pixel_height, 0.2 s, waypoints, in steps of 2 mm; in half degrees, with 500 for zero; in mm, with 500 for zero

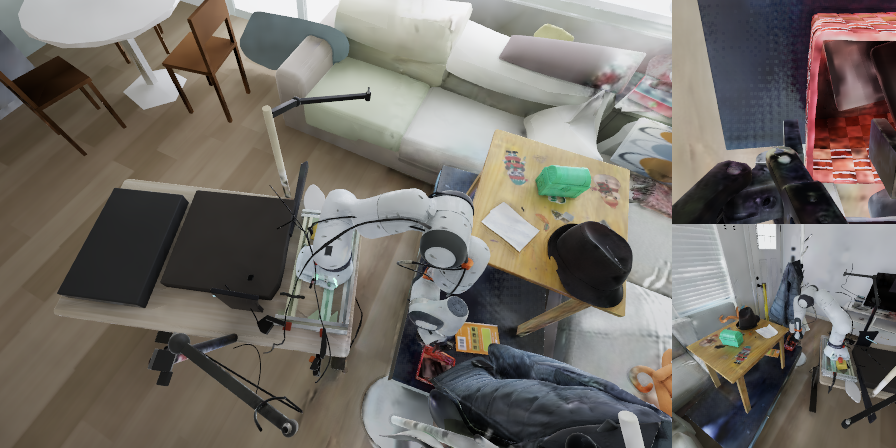R 366 1329 169, -4 97 -22, 93 -5 -37, 38. Camera 1499, 0 88 48, 100 0 0

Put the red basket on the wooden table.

R429349081498499501499
